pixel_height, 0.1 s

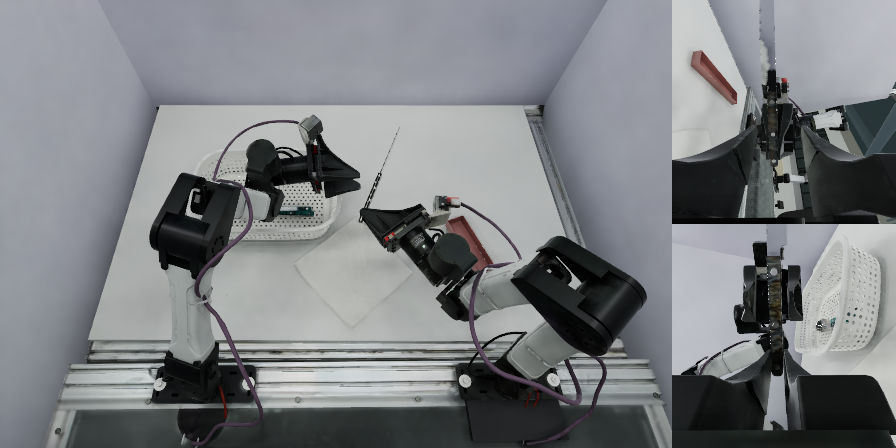R 66 679 414, -57 -6 82, 11 98 15, 12. L 36 660 488, 99 -9 9, -8 -99 -15, 50. Camera 856, 0 87 50, 100 0 0

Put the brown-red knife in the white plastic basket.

R369211185502501502488 L354178198502501500501
